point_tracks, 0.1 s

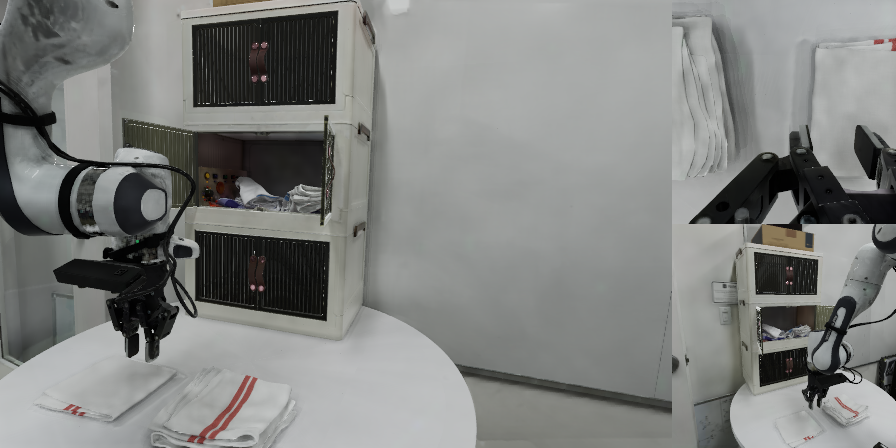R -337 223 577, -5 99 11, -96 -8 27, 38. Camera 393, 4 -99 -12
0: (141.6, 284.8, 0.564)
1: (156.3, 354.5, 0.570)
2: (129.7, 348.6, 0.585)

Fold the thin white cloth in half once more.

0: (144.8, 284.4, 0.570)
1: (160.9, 352.7, 0.578)
2: (134.1, 347.5, 0.592)
